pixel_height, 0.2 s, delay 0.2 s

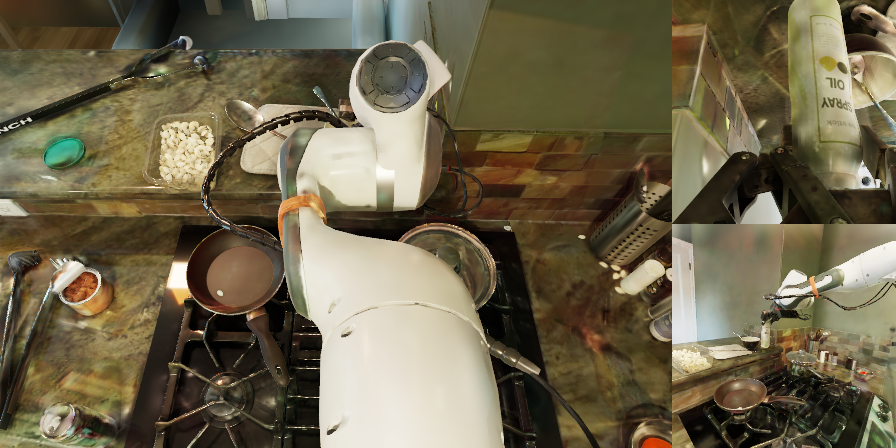R 75 530 562, 7 76 65, -99 -1 12, 51. Camera 875, -1 84 54, 100 1 0

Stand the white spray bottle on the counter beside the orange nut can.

R384111366502499499460
